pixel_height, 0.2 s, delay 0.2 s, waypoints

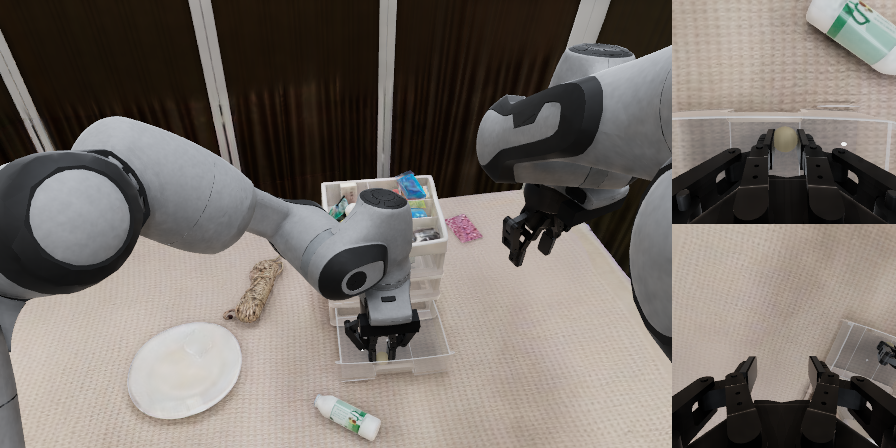R 298 566 554, -1 100 0, -91 -1 -42, 50. L 60 765 498, 1 99 -14, -100 0 -8, 21. Camera 799, -2 67 74, 100 3 0

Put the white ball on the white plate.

R527257228500500500499 L376334097501499501480
